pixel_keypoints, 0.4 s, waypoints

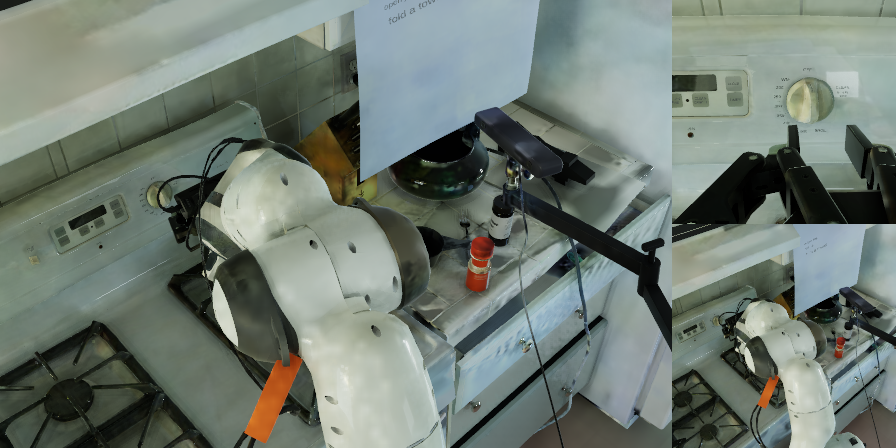R -273 -30 1375, -63 -25 73, 75 -45 49, 40. Camera 1095, -1 -75 -66

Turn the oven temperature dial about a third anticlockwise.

R363482544319471544343448539
